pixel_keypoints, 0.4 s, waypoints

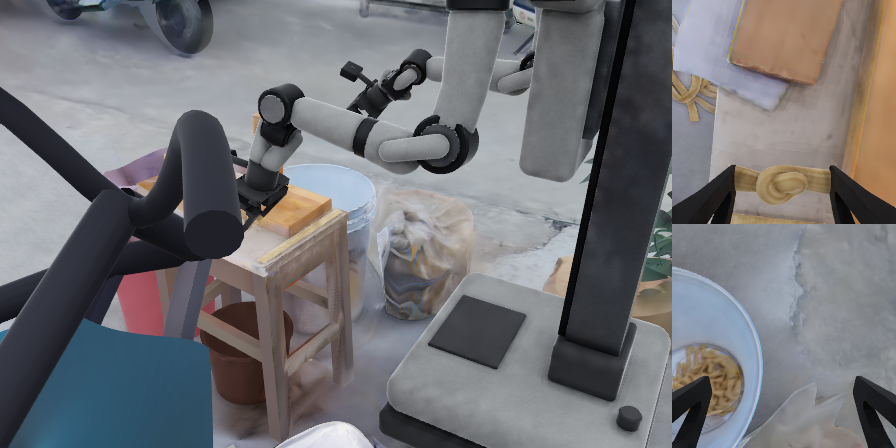R 45 -270 1735, -57 34 75, 46 -62 63, 89. L -157 -8 1291, -26 75 61, 49 -44 75, 57. Base. Camera 691, 0 -86 -50

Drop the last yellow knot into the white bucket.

R547304500 L429413496428478495406503498 B500500500
